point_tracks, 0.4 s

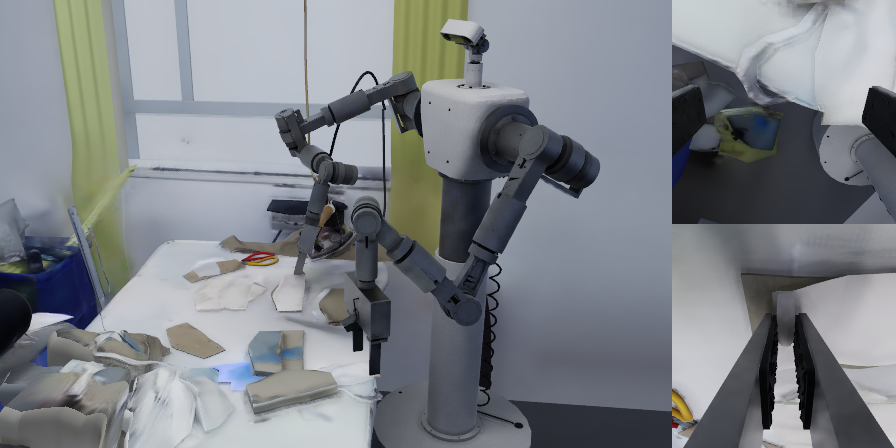R -112 136 2027, -26 91 33, -4 33 -94, 8. L 66 292 1486, 1 94 34, -31 -32 89, 94. Camera 872, 0 -94 -34
0: (308.7, 233.1, 1.987)
1: (299.1, 267.4, 2.040)
2: (298.3, 271.1, 2.013)
10: (366.3, 307.9, 1.446)
11: (357.2, 344.6, 1.537)
12: (375.5, 370.2, 1.436)

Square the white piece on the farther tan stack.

0: (309.2, 235.8, 2.007)
1: (299.7, 270.2, 2.056)
2: (299.1, 272.8, 2.037)
10: (366.9, 308.4, 1.447)
11: (357.8, 345.1, 1.538)
12: (376.1, 370.7, 1.437)
